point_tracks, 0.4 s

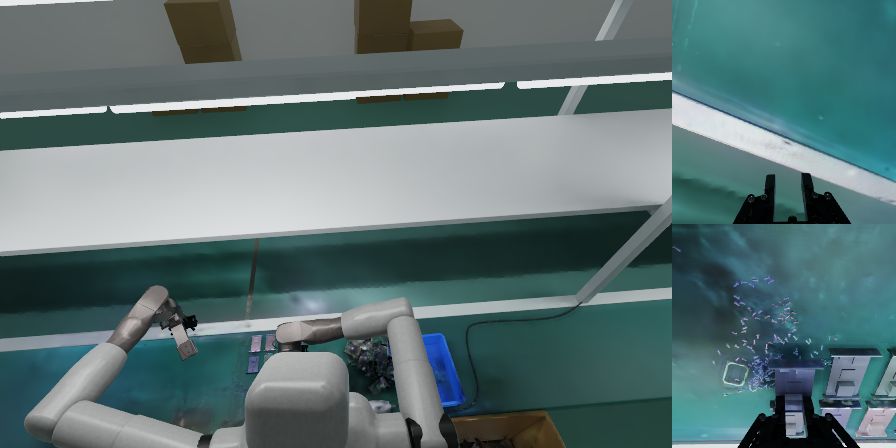R -138 464 1174, 0 50 86, -100 7 -4, 15. L -523 376 1158, -7 57 82, -83 42 -36, 24. Camera 1201, -3 -68 -73
0: (293.6, 347.3, 1.070)
1: (302.4, 352.7, 1.174)
2: (292.5, 353.5, 1.173)
10: (177.2, 319.1, 1.059)
11: (182.2, 333.6, 1.150)
12: (194.5, 326.9, 1.166)

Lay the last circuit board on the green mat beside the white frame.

0: (293.8, 349.1, 1.081)
1: (304.6, 354.3, 1.185)
2: (291.5, 355.3, 1.184)
10: (177.2, 319.1, 1.059)
11: (182.2, 333.7, 1.150)
12: (194.6, 327.0, 1.166)
